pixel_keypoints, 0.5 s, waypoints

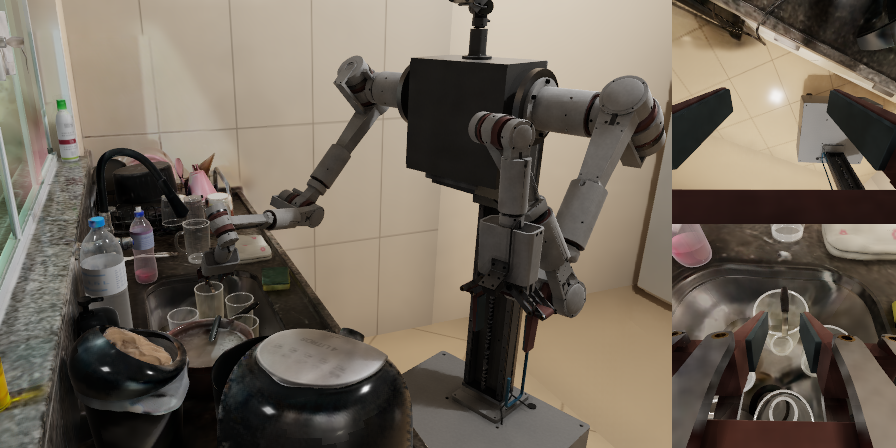R -336 150 1581, -29 37 88, 92 -13 36, 30. L 257 178 890, 3 94 33, -68 -23 70, 78. Base. Head -34 49. Camera 730, 0 -94 -34

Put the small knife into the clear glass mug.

R378570539366590538381586535 L670566500 E501500
